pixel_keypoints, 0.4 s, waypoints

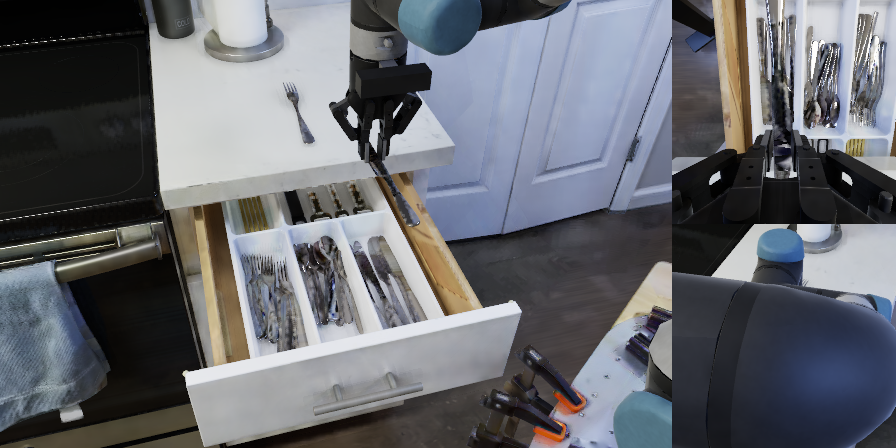R 55 -112 901, 0 75 66, -97 16 -18, 17. Camera 584, 0 -75 -66

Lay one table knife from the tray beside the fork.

R503209632508311619496313623
